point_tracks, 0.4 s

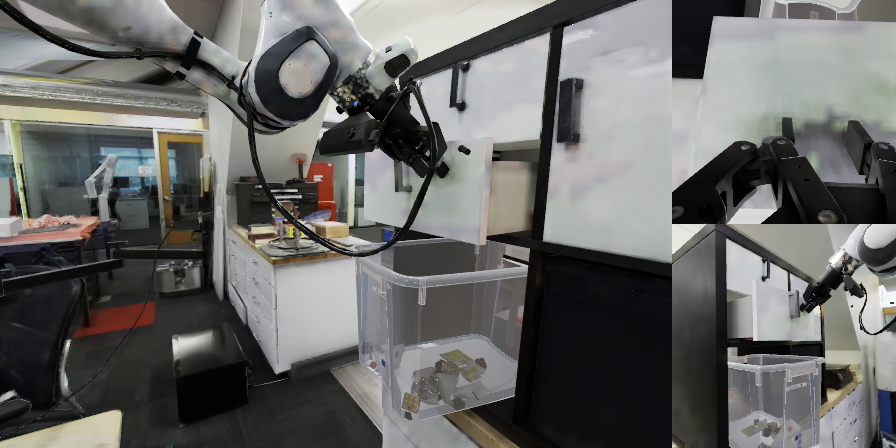R 164 -93 554, 68 58 45, -46 -15 88, 43. Camera 504, 1 -99 -15
0: (389.5, 119.3, 0.500)
1: (445.5, 170.0, 0.526)
2: (419.3, 170.0, 0.581)

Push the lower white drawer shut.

0: (425.9, 125.6, 0.538)
1: (477.0, 171.0, 0.566)
2: (449.6, 171.3, 0.620)
